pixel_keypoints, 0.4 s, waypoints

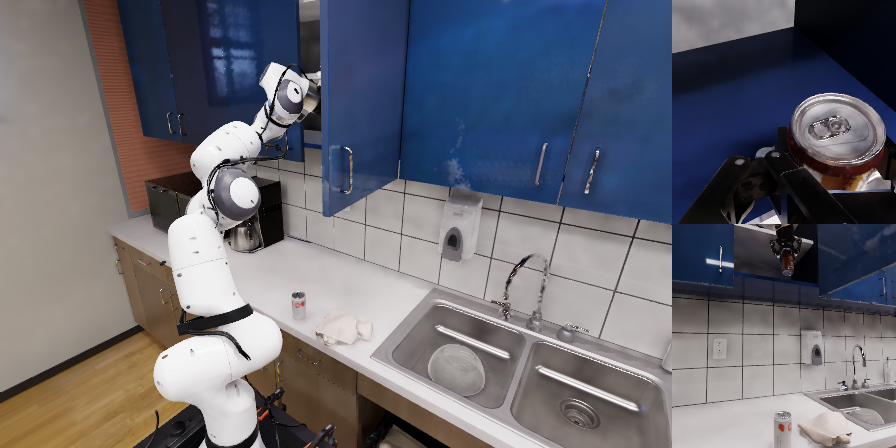R 67 -353 1207, 81 26 52, 45 31 -84, 58. Camera 856, 0 -93 -37

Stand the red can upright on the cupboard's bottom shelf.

R504329518524350514531351545
